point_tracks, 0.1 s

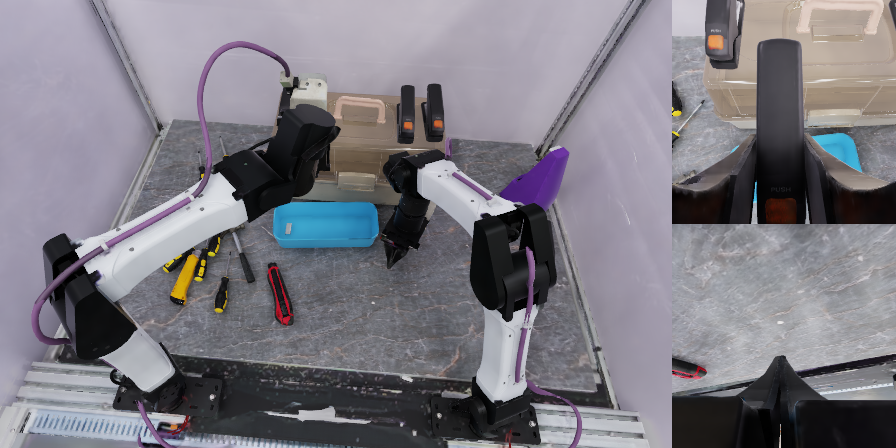R 123 81 869, -8 65 75, 87 41 -26, 0. L -47 -150 730, 7 -60 80, 100 8 -4, 29. Camera 854, 1 -55 -83
0: (403.4, 225.5, 0.778)
1: (387.9, 259.1, 0.871)
2: (396.2, 263.1, 0.866)
10: (301.2, 175.5, 0.635)
11: (323.8, 143.6, 0.729)
12: (297.4, 141.8, 0.731)

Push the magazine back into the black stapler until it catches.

0: (403.3, 225.2, 0.778)
1: (387.8, 259.0, 0.871)
2: (396.1, 262.9, 0.866)
10: (300.1, 152.2, 0.645)
11: (314.0, 122.9, 0.740)
12: (303.3, 122.1, 0.741)
